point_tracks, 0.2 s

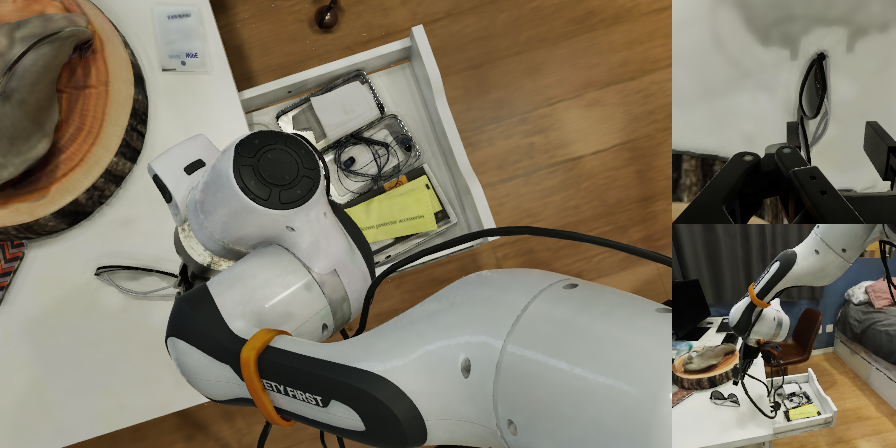R -173 46 892, -37 25 89, -9 95 -31, 48. Camera 1004, 0 -10 -99
0: (211.1, 239.2, 0.785)
1: (191.8, 235.9, 0.902)
2: (183.0, 292.0, 0.881)

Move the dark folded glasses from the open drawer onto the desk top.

done
